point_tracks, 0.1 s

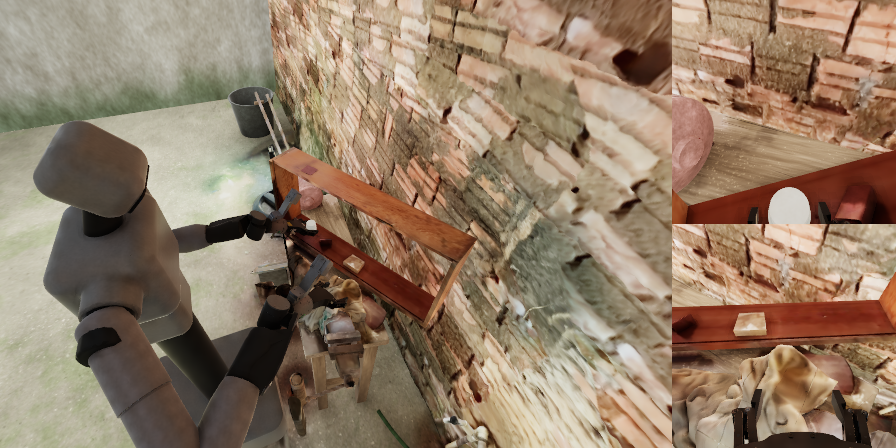R -3 209 977, 56 -1 83, 72 50 -48, 70. L -106 12 1313, 67 4 74, 59 58 -56, 63. Camera 1017, 0 -70 -71
0: (310.3, 300.8, 0.878)
1: (324.7, 284.0, 0.999)
2: (345.9, 301.7, 0.956)
10: (287.3, 225.9, 1.223)
11: (315.8, 233.1, 1.289)
12: (304.7, 221.2, 1.336)

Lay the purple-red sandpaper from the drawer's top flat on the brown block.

0: (310.3, 300.9, 0.878)
1: (324.6, 284.0, 0.999)
2: (346.0, 301.9, 0.956)
10: (286.0, 225.9, 1.219)
11: (314.7, 233.2, 1.285)
12: (303.5, 221.2, 1.332)
